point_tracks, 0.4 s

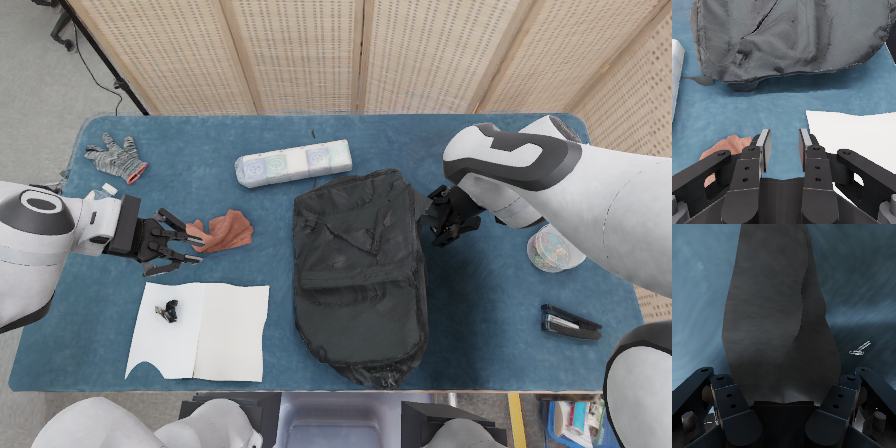R 207 2 807, -43 43 79, -3 87 -49, 0. L -286 53 725, 71 25 65, 0 93 -36, 26. Camera 853, -1 -36 -93
0: (467.7, 198.6, 0.712)
1: (428.6, 220.9, 0.812)
2: (429.4, 228.9, 0.802)
10: (128.0, 236.4, 0.647)
11: (191.6, 261.4, 0.717)
12: (195.0, 239.4, 0.733)

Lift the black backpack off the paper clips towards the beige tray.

0: (465.3, 188.5, 0.652)
1: (407.6, 210.3, 0.723)
2: (409.6, 219.1, 0.714)
